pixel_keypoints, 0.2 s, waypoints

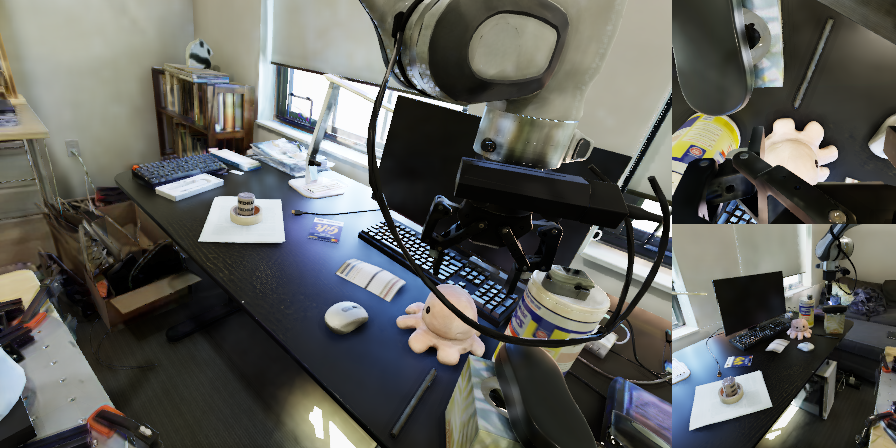R 177 76 448, -10 88 46, -95 -22 23, 88. Camera 491, 13 -88 -45

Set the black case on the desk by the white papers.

R776534290774688334670656301
